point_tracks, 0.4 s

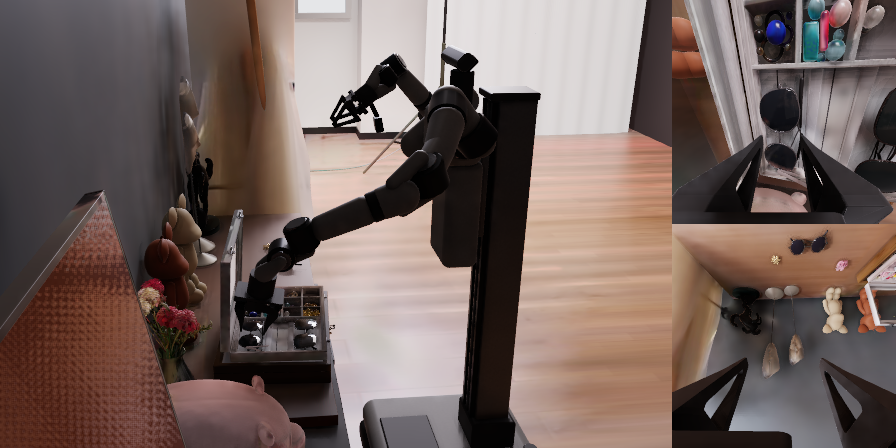R -2 -295 2088, -78 61 14, 8 32 -94, 89. L -179 225 1587, -21 89 40, 98 19 9, 46. Camera 838, 0 -94 -34
0: (368.2, 93.8, 2.071)
1: (333.7, 117.0, 2.140)
2: (336.6, 124.2, 2.037)
10: (262.5, 280.3, 1.538)
11: (268.2, 330.5, 1.590)
12: (238.2, 325.2, 1.584)

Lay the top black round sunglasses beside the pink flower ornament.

10: (262.2, 283.5, 1.542)
11: (267.5, 333.5, 1.594)
12: (237.8, 328.1, 1.588)
